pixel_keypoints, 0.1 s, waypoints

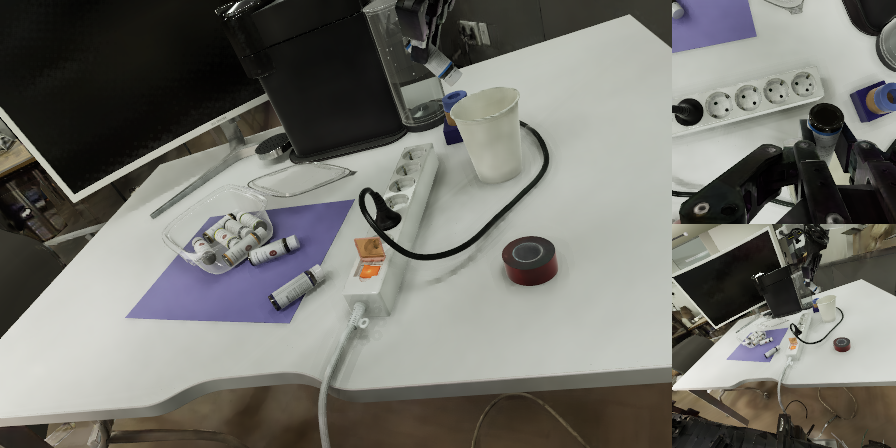R 109 -218 569, 4 59 80, 52 -70 49, 22. Camera 374, -38 -77 -52

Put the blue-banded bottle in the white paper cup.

R618105505598233514605222494
